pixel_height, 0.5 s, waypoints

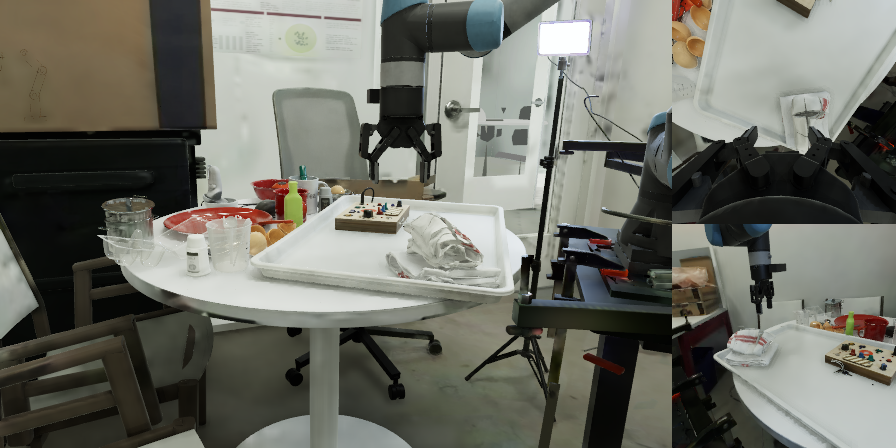R 114 142 869, 1 100 -4, 99 0 14, 79. Camera 320, 0 25 97, 100 -1 0

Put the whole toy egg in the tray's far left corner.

R292172172485534496486
